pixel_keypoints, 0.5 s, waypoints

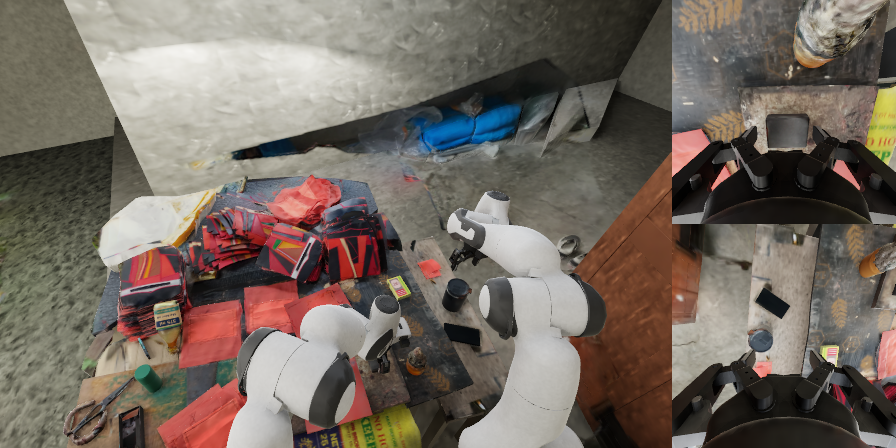R 478 156 1272, -7 74 66, -94 16 -28, 85. L 142 461 1174, 0 73 69, 23 67 -71, 85. Camera 1194, 0 -73 -69

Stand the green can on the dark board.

R639533491640562494614572488 L544674498545720501536681495
